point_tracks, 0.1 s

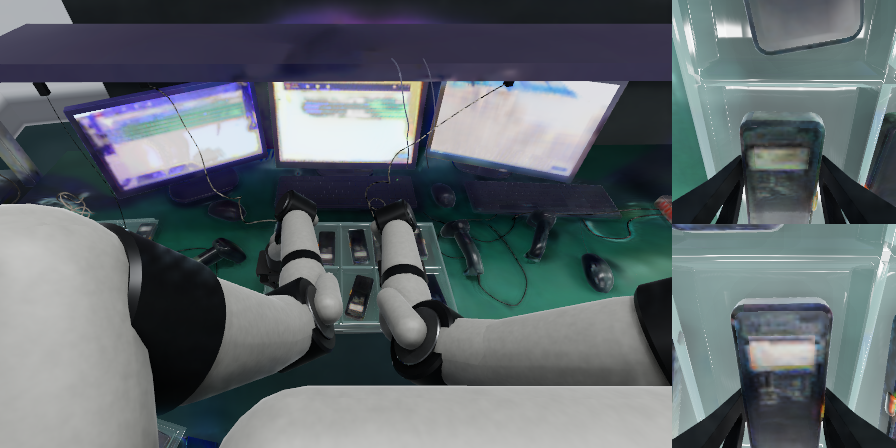R 145 166 784, 1 70 71, 100 -2 1, 46. L -124 146 798, -2 69 72, 100 1 2, 46. Base. Camera 695, 0 -70 -72
0: (404.3, 262.9, 0.699)
1: (383.5, 294.6, 0.784)
2: (411.3, 294.0, 0.785)
10: (279.4, 253.3, 0.711)
11: (298.2, 284.8, 0.799)
12: (270.8, 284.5, 0.798)
base: (0.000, 0.000, 0.000)

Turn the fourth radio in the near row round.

0: (404.0, 263.6, 0.699)
1: (379.9, 295.3, 0.784)
2: (414.0, 294.6, 0.785)
10: (280.1, 255.0, 0.712)
11: (302.6, 286.3, 0.799)
12: (268.9, 286.2, 0.798)
